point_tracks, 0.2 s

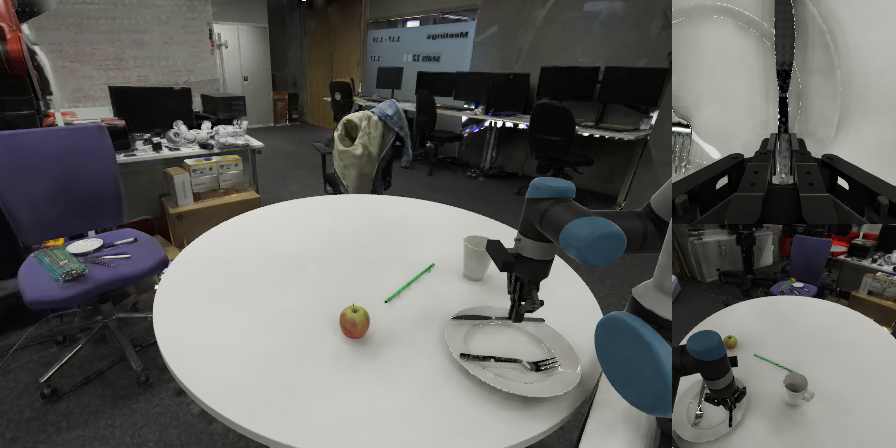R 398 195 788, -1 90 43, 5 -43 90, 10. Camera 562, 0 -91 -42
0: (529.6, 265.9, 0.737)
1: (519.4, 316.9, 0.774)
2: (513.9, 308.0, 0.802)

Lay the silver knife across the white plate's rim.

0: (529.3, 268.0, 0.736)
1: (518.5, 317.7, 0.777)
2: (514.8, 311.8, 0.796)
